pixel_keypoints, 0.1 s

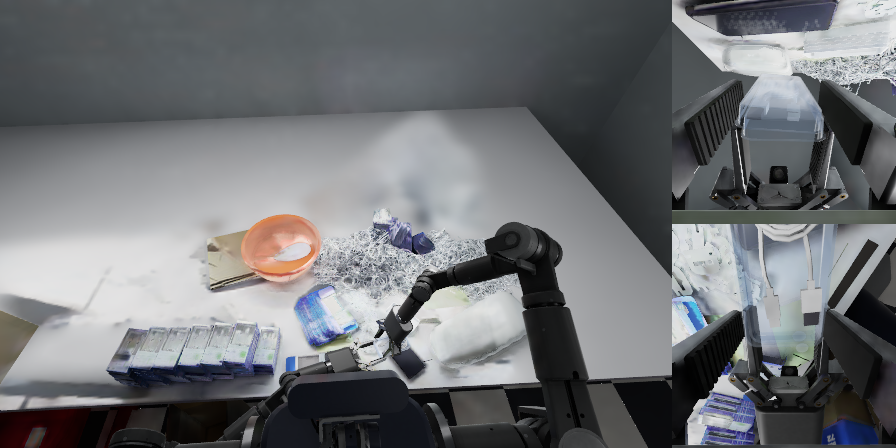R 158 421 1184, -24 69 68, 34 72 -61, 62. L 153 442 1202, 90 -13 42, -39 -68 62, 58. Camera 1280, -1 -67 -74

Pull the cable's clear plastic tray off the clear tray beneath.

R558657498541667496550696501 L513704501539677498548701506
